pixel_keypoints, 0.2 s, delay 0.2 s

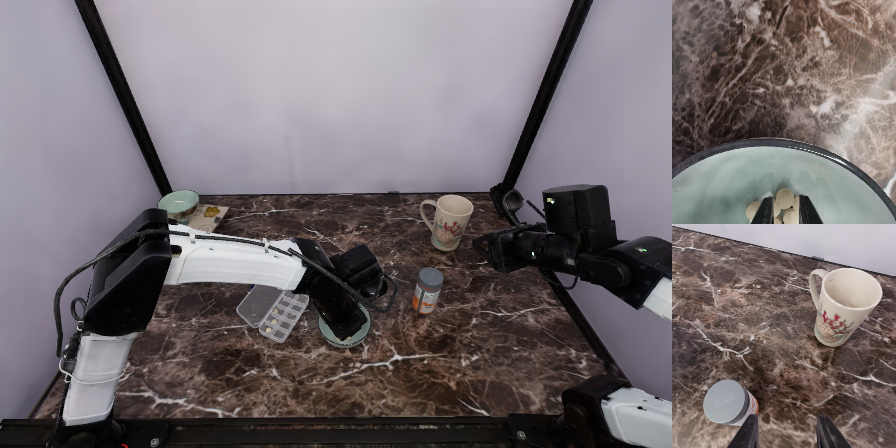R 292 35 628, -30 -6 95, 93 -24 28, 37. L 27 219 690, 25 61 75, 56 54 -63, 17. Camera 655, -1 -76 -65

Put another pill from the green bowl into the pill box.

R705539500638532501659522499 L497623518515666519507651512
